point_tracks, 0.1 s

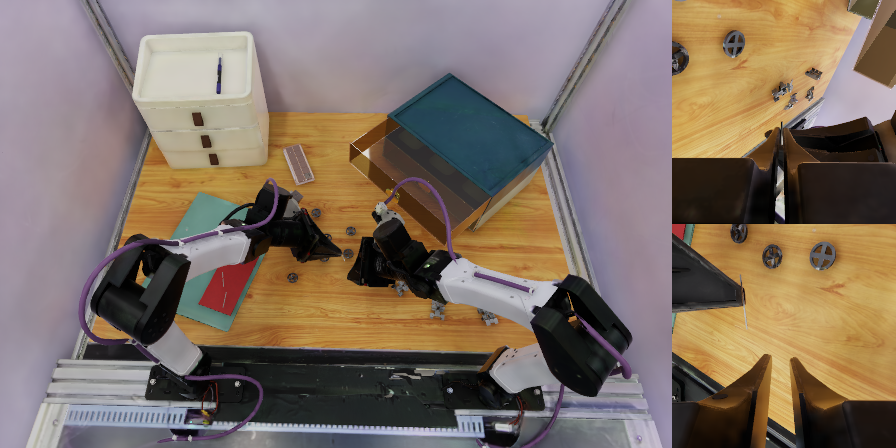R 43 111 954, -53 -3 85, 84 8 53, 17. L -1 57 966, 78 8 63, 52 -65 -55, 1. Camera 957, -1 -51 -86
0: (390.6, 282.5, 0.853)
1: (348.7, 274.3, 0.944)
2: (362.5, 274.6, 0.964)
10: (289.9, 247.0, 0.891)
11: (337.8, 246.8, 0.960)
12: (333.0, 252.5, 0.972)

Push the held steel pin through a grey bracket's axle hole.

0: (390.4, 278.2, 0.845)
1: (344.6, 267.6, 0.928)
2: (357.5, 267.5, 0.951)
10: (291.2, 244.6, 0.887)
11: (339.9, 242.9, 0.954)
12: (335.3, 248.4, 0.966)
